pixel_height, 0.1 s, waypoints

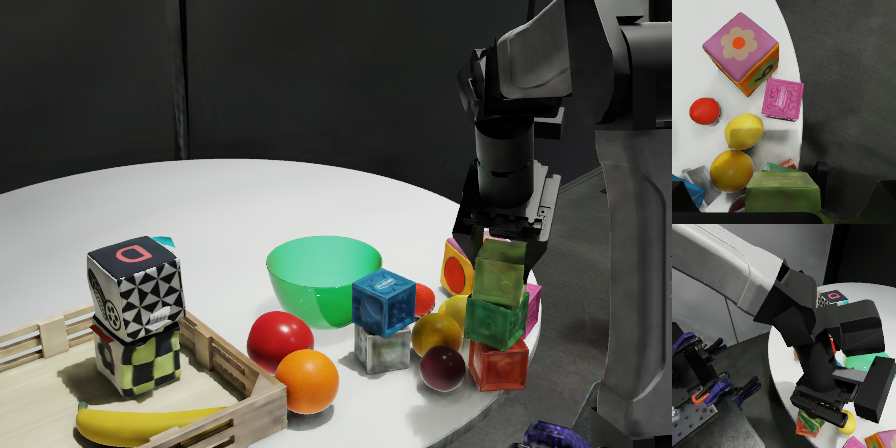R 184 430 840, 18 88 44, 94 -1 -35, 48. Camera 570, 0 41 91, 100 0 0

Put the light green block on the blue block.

R501253160500501499492
